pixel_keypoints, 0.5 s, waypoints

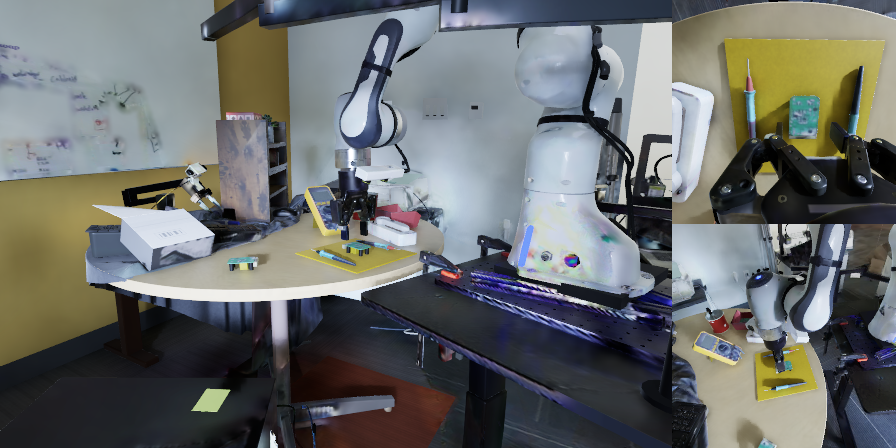R 48 29 1069, 3 98 18, -73 15 -67, 65. Camera 304, -1 -98 -21

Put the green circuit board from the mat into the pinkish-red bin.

R518444497528511498507518503
